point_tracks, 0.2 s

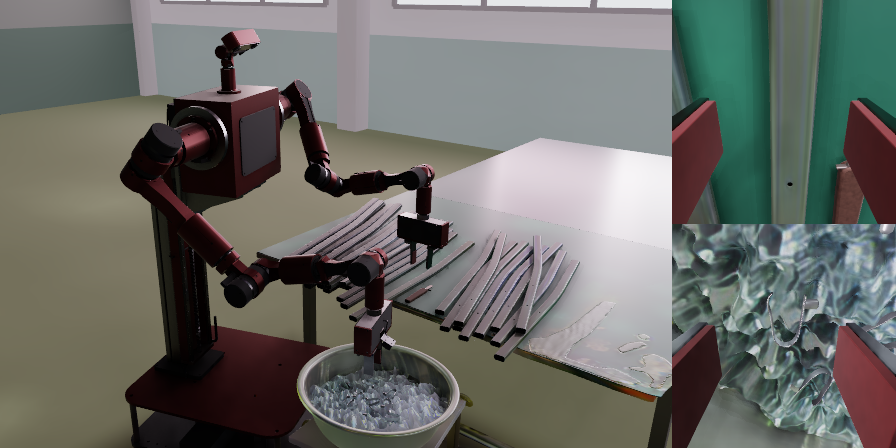R 92 353 1610, 0 93 36, -39 33 -86, 47. L 268 120 2015, 0 94 34, 77 21 -60, 50. Camera 868, 0 -94 -34
0: (373.8, 322.2, 1.568)
1: (377.2, 357.4, 1.639)
2: (368.1, 371.2, 1.581)
10: (422.6, 226.2, 1.974)
11: (430.7, 264.8, 1.994)
12: (411.6, 259.3, 2.036)

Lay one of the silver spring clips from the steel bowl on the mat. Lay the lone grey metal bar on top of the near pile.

0: (372.7, 322.7, 1.569)
1: (376.3, 358.1, 1.640)
2: (367.4, 371.7, 1.583)
10: (422.5, 226.4, 1.976)
11: (430.4, 264.9, 1.996)
12: (411.4, 259.3, 2.038)
